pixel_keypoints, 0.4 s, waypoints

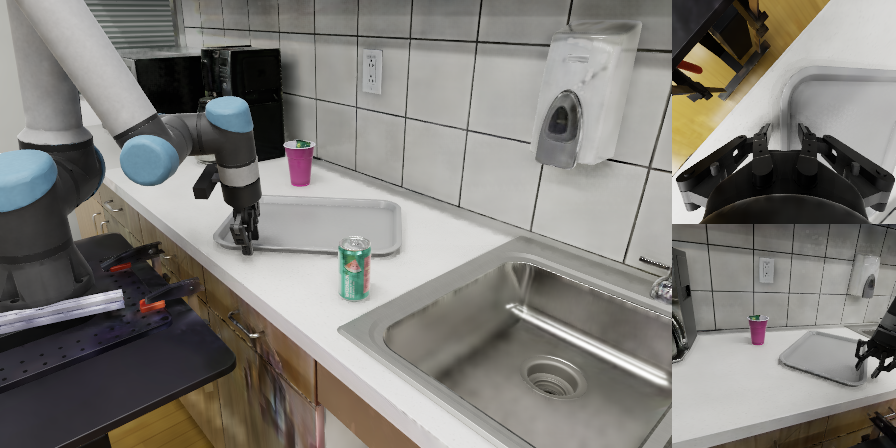R -180 34 1006, 2 80 60, 10 -59 80, 43. Camera 467, 0 -92 -40

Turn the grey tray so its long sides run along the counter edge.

R406453503413530519416520487
